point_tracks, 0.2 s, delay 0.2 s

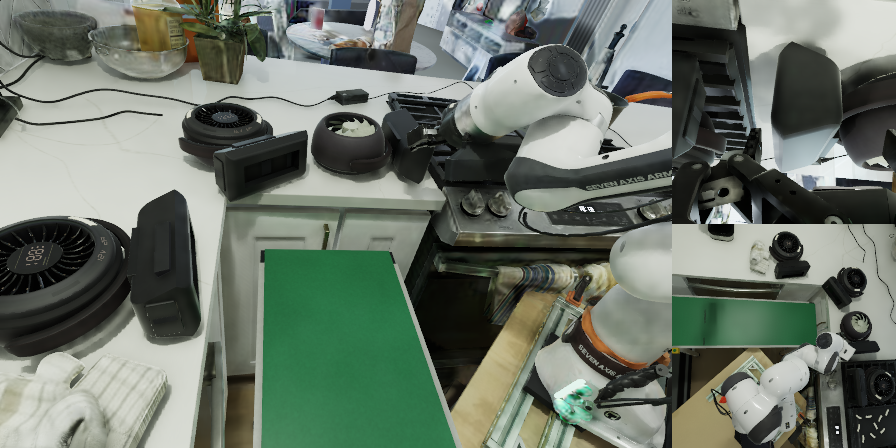R 203 -165 779, -20 7 98, -98 6 -20, 89. Camera 486, 15 -76 -63
0: (461.6, 128.3, 0.661)
1: (454.8, 146.2, 0.790)
2: (407.6, 147.1, 0.768)

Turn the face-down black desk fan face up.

0: (455.2, 134.1, 0.681)
1: (449.8, 151.1, 0.809)
2: (403.5, 151.8, 0.787)
